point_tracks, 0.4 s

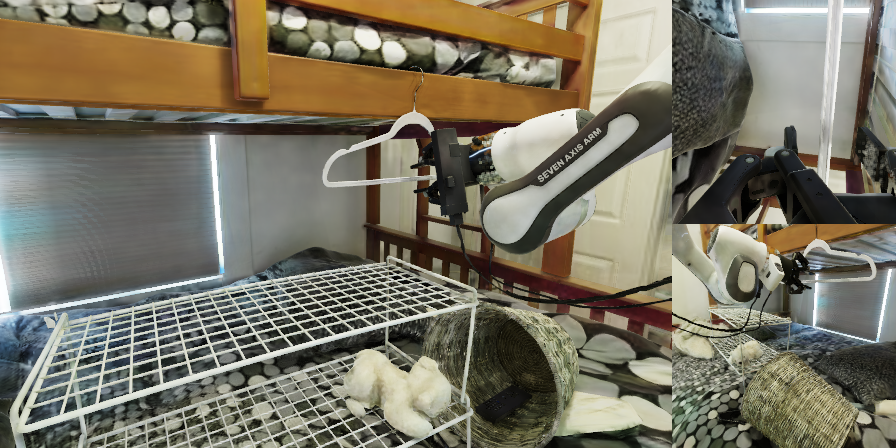R 175 -96 799, -50 8 87, -14 -99 1, 48. Camera 593, -1 -98 -21
0: (462.8, 167.2, 0.695)
1: (420.6, 194.8, 0.799)
2: (416.1, 163.0, 0.800)

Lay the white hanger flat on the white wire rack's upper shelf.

0: (453.9, 167.7, 0.714)
1: (413.9, 194.3, 0.818)
2: (409.7, 163.0, 0.819)
